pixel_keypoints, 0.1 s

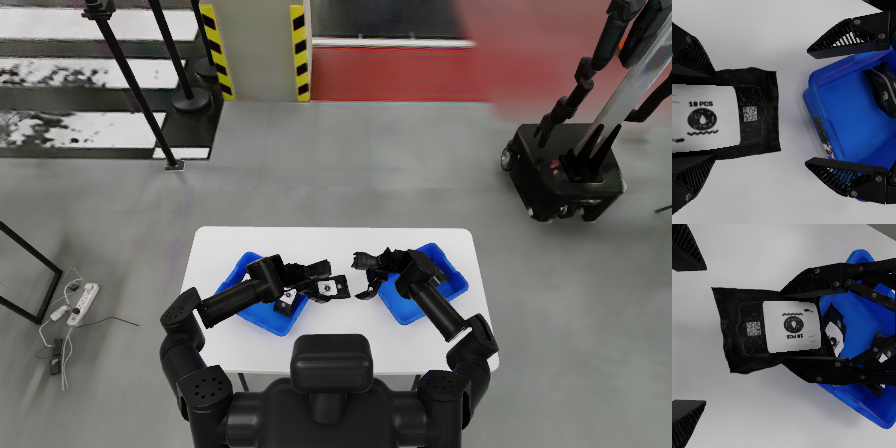R 60 212 1411, -57 42 71, -9 -89 45, 103. L -30 232 1410, 53 33 78, 11 89 -45, 66. Camera 1431, 0 -57 -82

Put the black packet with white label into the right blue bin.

R536572501516613501513564500 L475584499495604505494586492
